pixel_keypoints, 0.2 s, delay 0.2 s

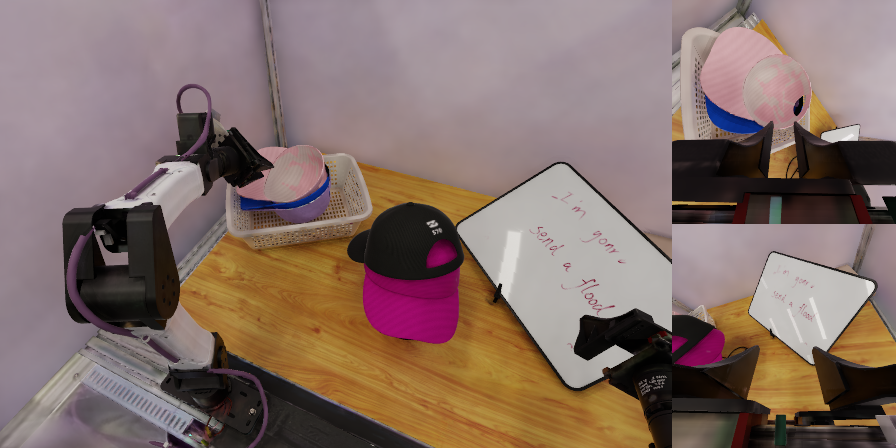R 408 164 524, 34 -53 78, 88 48 -6, 85. L -166 -127 822, 33 -28 90, 71 -55 -44, 29. Camera 732, -1 -68 -73

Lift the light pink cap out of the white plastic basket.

R807785500748642500815696500 L400432504446422497426431503
